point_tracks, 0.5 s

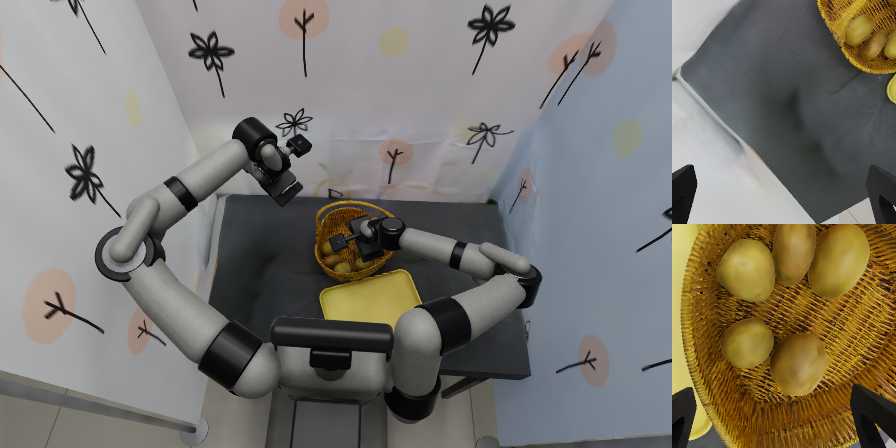R 74 65 1181, -15 41 90, -36 -87 34, 83. L -143 -91 953, 0 24 97, 70 69 -17, 89. Camera 1197, 2 -51 -86
0: (370.2, 229.9, 1.073)
1: (367.7, 261.9, 1.163)
2: (354.5, 230.8, 1.198)
10: (267.6, 166.5, 0.837)
11: (291.7, 201.3, 0.944)
12: (260.5, 170.4, 0.963)

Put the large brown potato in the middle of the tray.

0: (363.4, 225.8, 1.103)
1: (376.0, 253.9, 1.193)
2: (352.6, 230.5, 1.231)
10: (267.9, 167.6, 0.838)
11: (291.9, 202.1, 0.945)
12: (260.7, 171.3, 0.964)
